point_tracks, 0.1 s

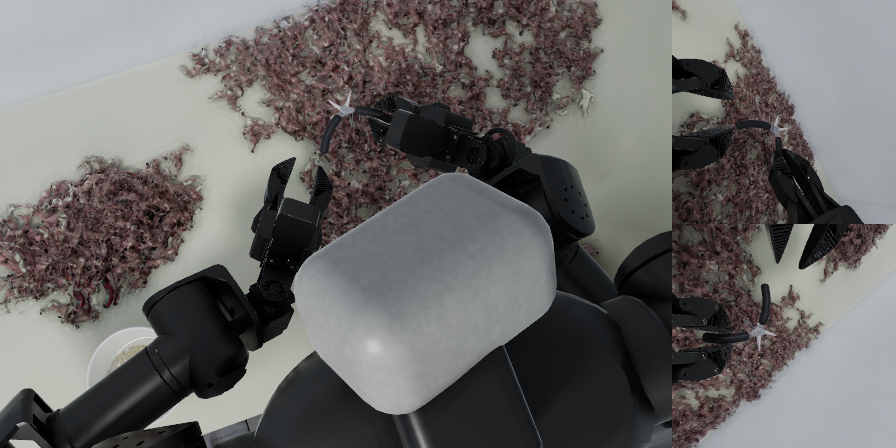R 61 -161 1084, -55 -35 76, 33 -93 -20, 13. L -44 -80 1061, 17 -75 64, 95 31 10, 32. Camera 1162, 0 -18 -98
0: (430.6, 136.1, 0.994)
1: (373.8, 125.4, 1.088)
2: (381.5, 103.8, 1.081)
10: (287.4, 231.4, 0.984)
11: (322.4, 174.0, 1.063)
12: (288.3, 162.6, 1.058)

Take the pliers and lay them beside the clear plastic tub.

0: (429.0, 134.9, 0.991)
1: (373.6, 119.6, 1.084)
2: (378.1, 106.6, 1.080)
10: (304.6, 229.0, 0.991)
11: (336.6, 169.4, 1.067)
12: (302.3, 159.1, 1.062)
